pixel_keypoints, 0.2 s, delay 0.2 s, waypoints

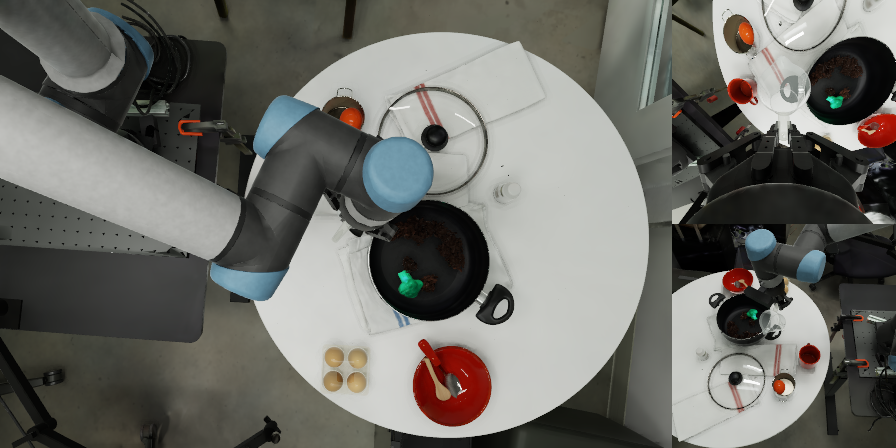R 26 -10 786, -15 16 98, 80 59 3, 12. Camera 1058, 0 -8 -100

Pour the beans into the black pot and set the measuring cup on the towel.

R462486601479457581488466579
